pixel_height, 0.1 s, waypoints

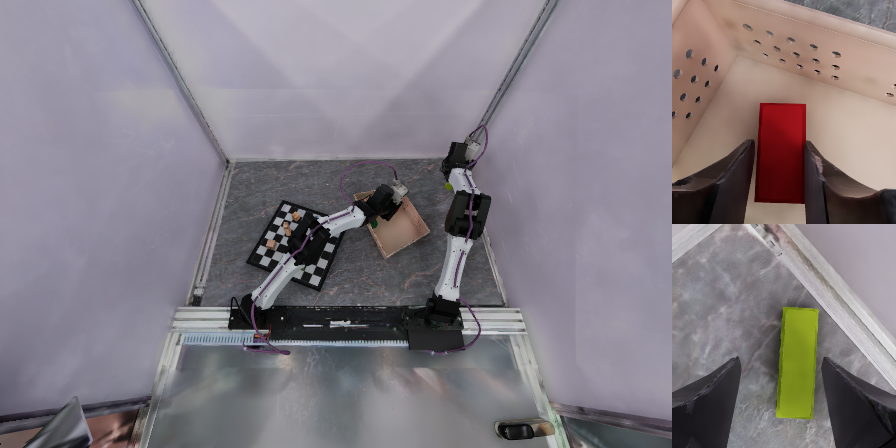R 501 915 763, 54 58 61, 75 -1 -66, 57. L 208 946 592, 62 58 52, 64 1 -77, 32. Camera 982, -2 87 49, 100 3 0

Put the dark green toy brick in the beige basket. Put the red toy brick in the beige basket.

R458170080502505498501 L391208034501500497468
